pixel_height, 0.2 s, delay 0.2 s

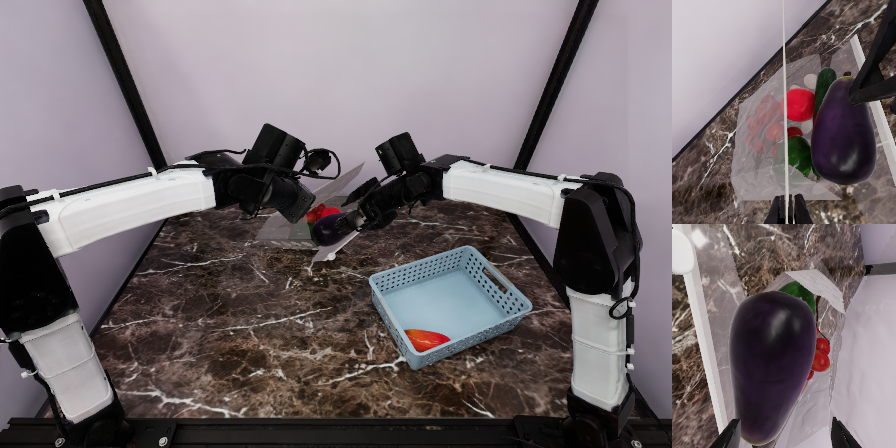R 33 467 589, -63 68 37, -51 -72 47, 51. L -78 405 568, 27 63 73, 72 37 -59, 1. Camera 658, -1 64 77, 100 1 0

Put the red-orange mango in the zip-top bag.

R372232186480505499501 L292204237499492513499
